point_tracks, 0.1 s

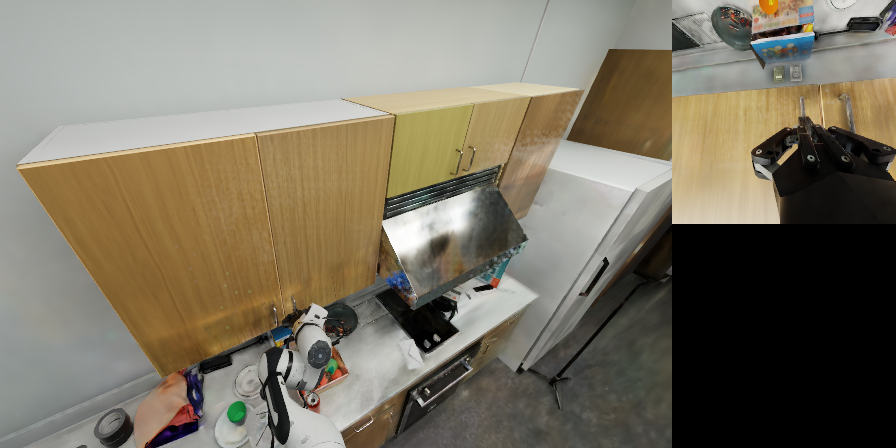R -156 342 1053, -33 -3 94, -92 21 -32, 9. Camera 1455, 0 -83 -56
0: (302.7, 323.4, 0.940)
1: (299.6, 310.6, 1.058)
2: (292.5, 312.9, 1.049)

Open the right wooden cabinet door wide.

0: (311.1, 331.6, 0.916)
1: (304.8, 318.1, 1.031)
2: (299.8, 320.0, 1.024)
